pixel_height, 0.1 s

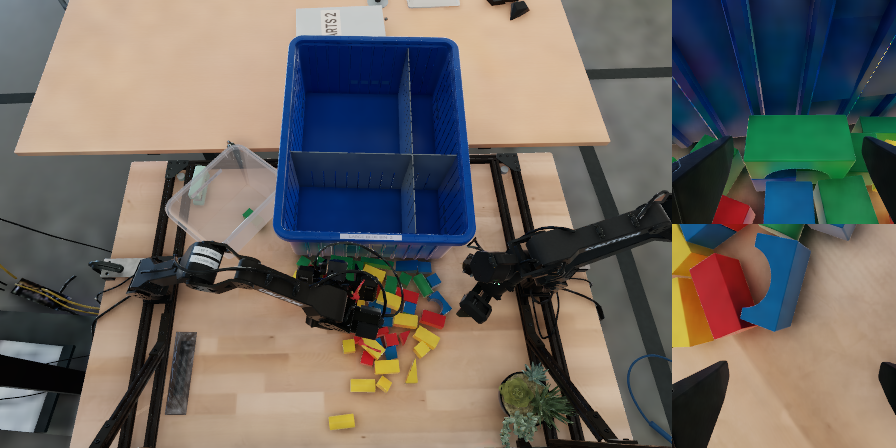R 305 986 257, -38 90 -20, 58 40 71, 80. L 3 982 346, 13 56 82, 99 0 -16, 70. Camera 1037, -1 91 42, 100 1 0

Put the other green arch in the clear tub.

R469302051500500500500 L341265052500500500501
